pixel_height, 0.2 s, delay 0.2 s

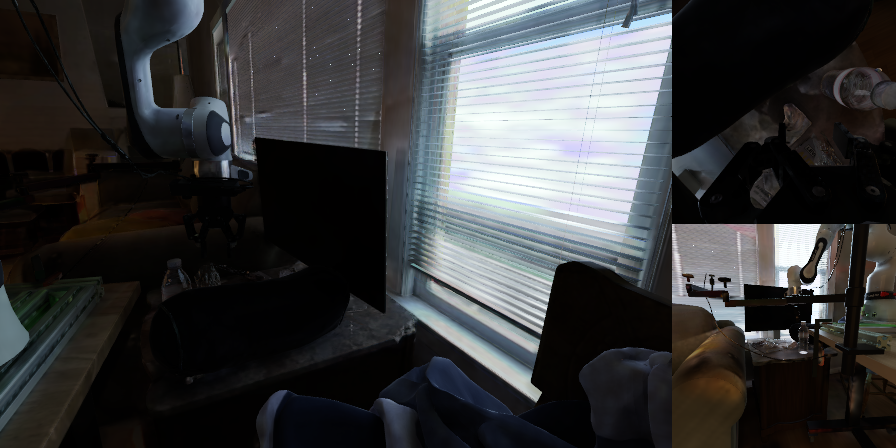R -278 290 783, 0 99 -10, -100 0 -4, 57. Camera 490, 0 26 96, 100 -1 0

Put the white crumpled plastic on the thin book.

R226281126490472504501
